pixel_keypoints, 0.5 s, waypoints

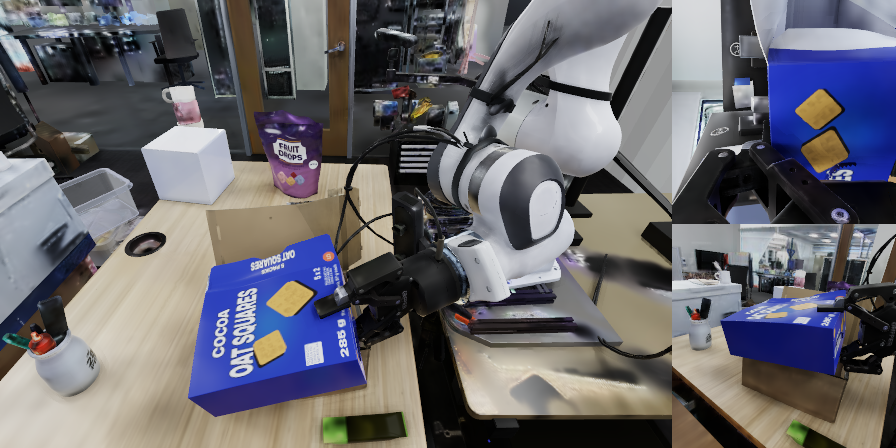R -12 124 405, -92 35 -19, 14 73 67, 71. Camera 537, 0 -80 -60

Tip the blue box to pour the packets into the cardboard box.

R571595538480604566494680508
